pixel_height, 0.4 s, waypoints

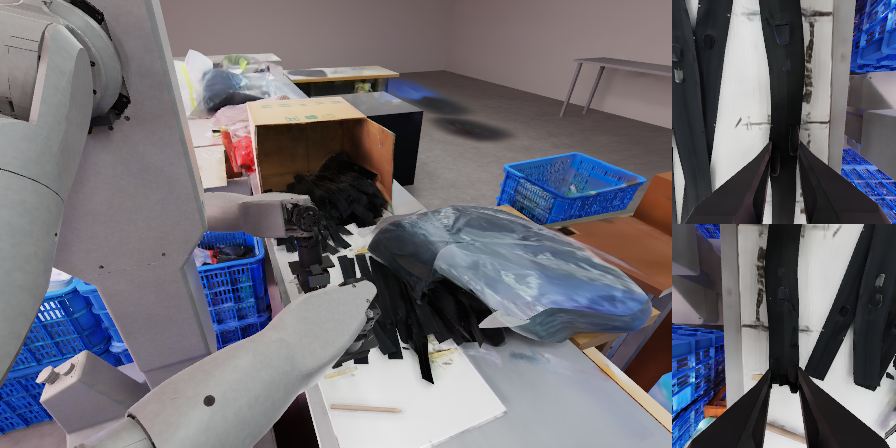R 11 601 438, -10 96 26, 93 0 37, 30. L -54 613 619, 7 96 -26, -96 -1 -28, 30. Camera 628, 0 54 84, 100 0 0

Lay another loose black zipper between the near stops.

R341359022500500500470 L315297014500500499470
